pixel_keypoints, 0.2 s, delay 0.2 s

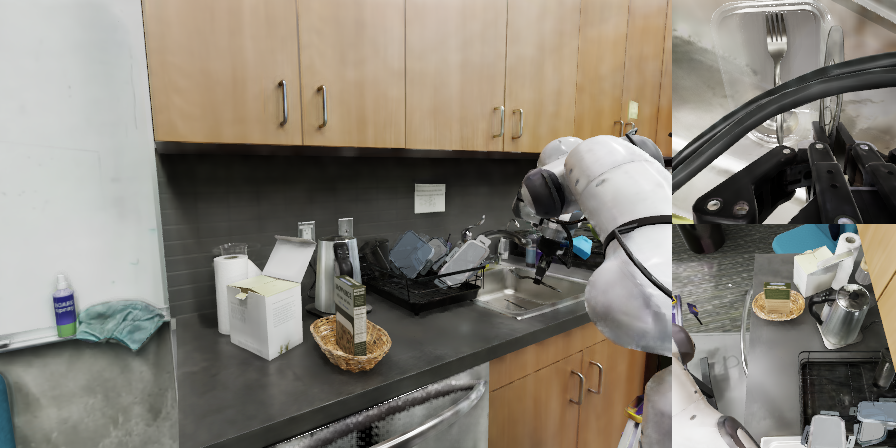R 705 197 1132, -8 92 39, -64 25 -73, 12. Camera 523, -3 -99 -12

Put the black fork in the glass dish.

R710554526697595524697599532
